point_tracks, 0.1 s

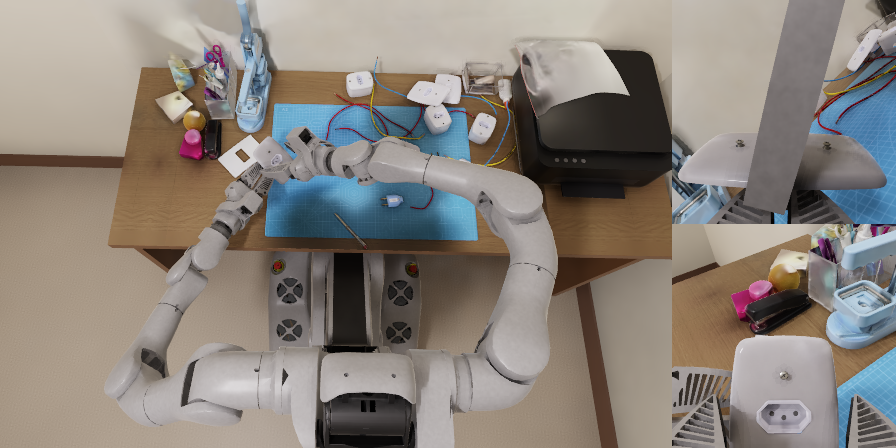R -163 -178 1267, -66 -12 74, 56 -74 38, 99. L -182 -175 1300, 45 -77 45, 67 63 40, 12. Camera 1252, 2 -34 -94
0: (303.3, 160.0, 1.179)
1: (263.1, 174.2, 1.245)
2: (289.4, 144.3, 1.290)
10: (248.4, 193.3, 1.246)
11: (275.3, 165.6, 1.306)
12: (267.1, 157.9, 1.294)

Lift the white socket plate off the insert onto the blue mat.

0: (303.4, 159.8, 1.179)
1: (263.9, 173.6, 1.246)
2: (288.7, 144.9, 1.289)
10: (248.3, 193.2, 1.246)
11: (273.8, 164.1, 1.304)
12: (268.6, 159.3, 1.296)
